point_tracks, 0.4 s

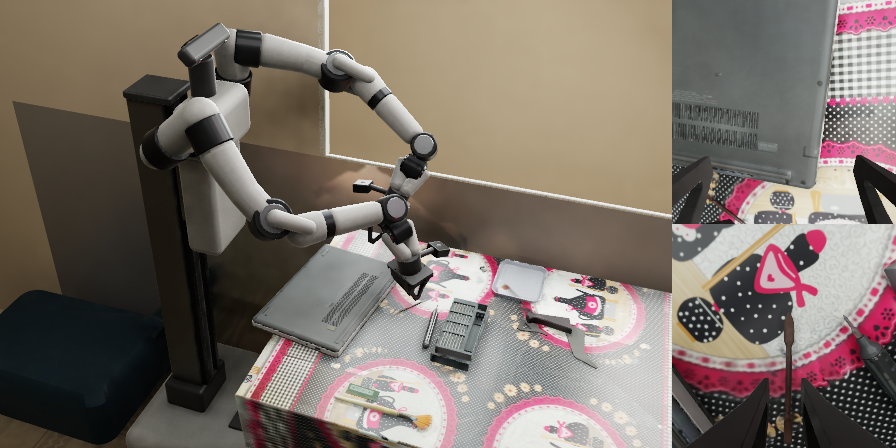R 190 170 1889, 17 75 64, 56 46 -69, 20. L 108 22 1952, -37 79 49, 39 -35 85, 89. Camera 1245, 0 -83 -56
0: (408.5, 258.4, 1.812)
1: (408.8, 289.5, 1.903)
2: (419.2, 298.1, 1.876)
10: (398.2, 194.2, 1.893)
11: (386.0, 224.9, 1.999)
12: (371.2, 240.6, 1.906)

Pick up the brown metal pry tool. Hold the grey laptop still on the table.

0: (408.8, 263.9, 1.823)
1: (409.0, 294.2, 1.915)
2: (419.4, 303.0, 1.887)
10: (394.6, 206.5, 1.923)
11: (379.7, 236.9, 2.025)
12: (365.3, 250.7, 1.929)
